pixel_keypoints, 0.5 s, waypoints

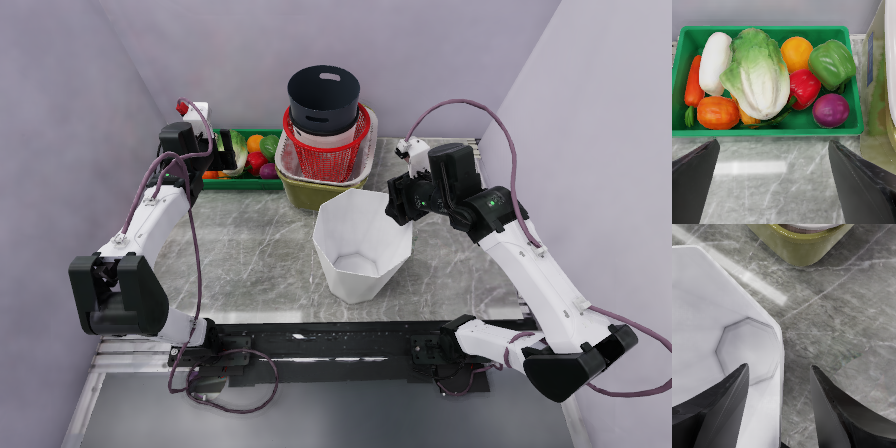R 138 -46 699, -48 -21 85, 82 -45 35, 50. L -322 -192 816, -3 -61 79, 100 -1 3, 89. Camera 864, 2 -51 -86

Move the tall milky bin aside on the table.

R597486519548482518568464515 L365424500400392500359392500
